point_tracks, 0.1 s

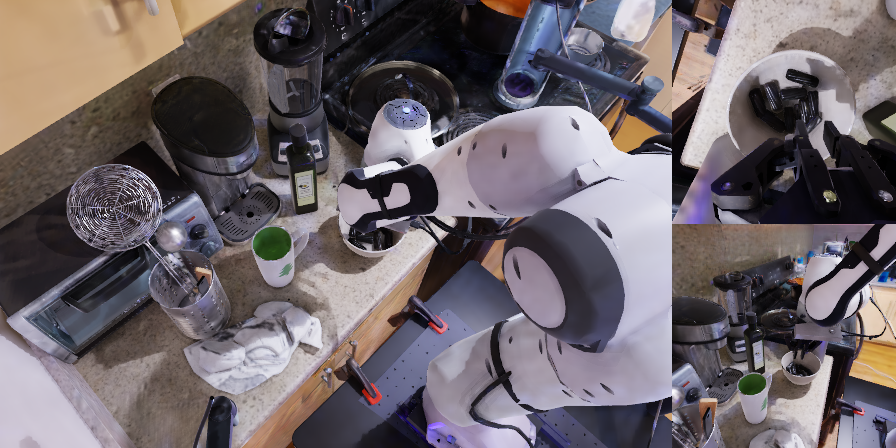R 69 -27 1050, -11 41 90, -94 -33 4, 24. Camera 1013, 1 -50 -86
0: (378.2, 184.4, 0.942)
1: (377.7, 214.9, 1.049)
2: (358.3, 208.2, 1.051)

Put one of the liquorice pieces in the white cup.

0: (376.9, 188.7, 0.952)
1: (376.6, 218.1, 1.061)
2: (357.3, 211.4, 1.062)
